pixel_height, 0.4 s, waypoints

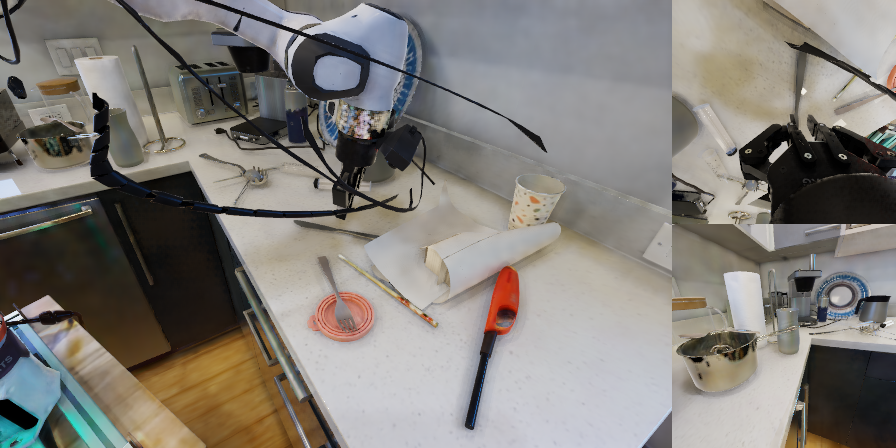R 11 351 571, -17 98 5, -36 -1 -93, 28. Camera 410, -1 56 83, 100 2 0

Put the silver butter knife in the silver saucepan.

R347229013501501500499
